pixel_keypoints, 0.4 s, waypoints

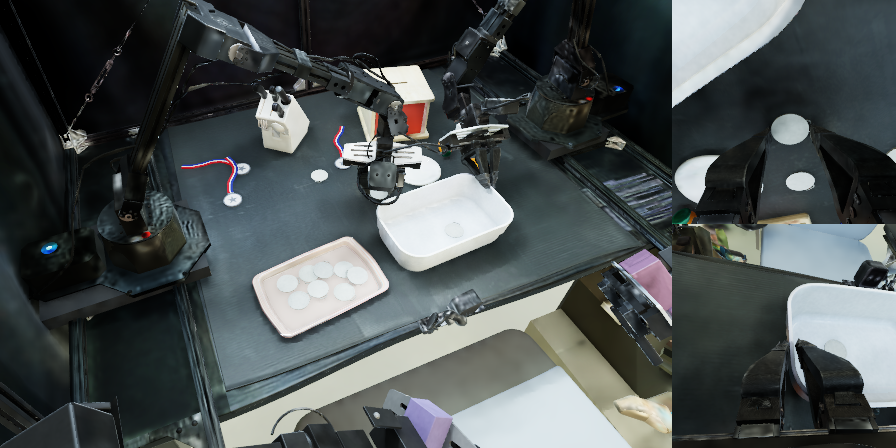R 297 -79 901, 28 94 -18, -88 18 -44, 5. L 91 -72 977, -2 69 73, -100 -6 2, 36. Camera 680, 0 -68 -73

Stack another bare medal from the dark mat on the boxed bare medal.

R632356500656438499648441501 L557339387540419398563420398
